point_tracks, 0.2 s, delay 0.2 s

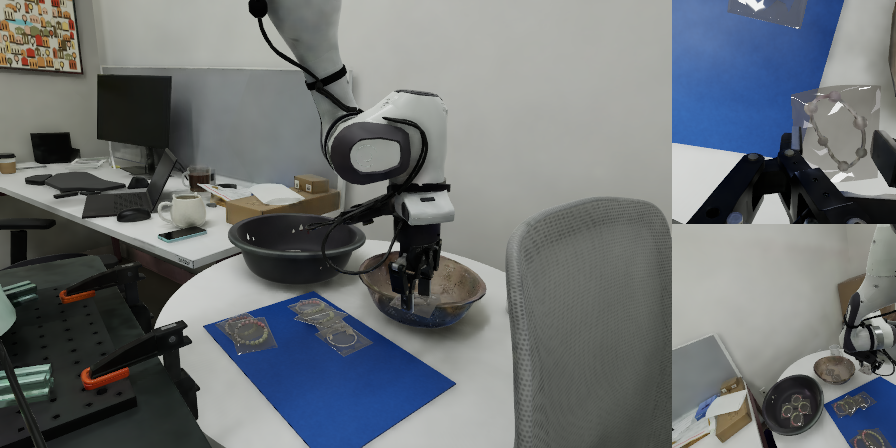R 140 131 703, 6 94 34, 64 -30 70, 55. Camera 447, 5 -95 -30
0: (417.1, 235.4, 0.662)
1: (405.3, 309.4, 0.677)
2: (427.2, 290.7, 0.729)

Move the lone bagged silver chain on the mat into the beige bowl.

0: (408.3, 203.1, 0.753)
1: (412.8, 263.1, 0.789)
2: (416.4, 253.6, 0.818)
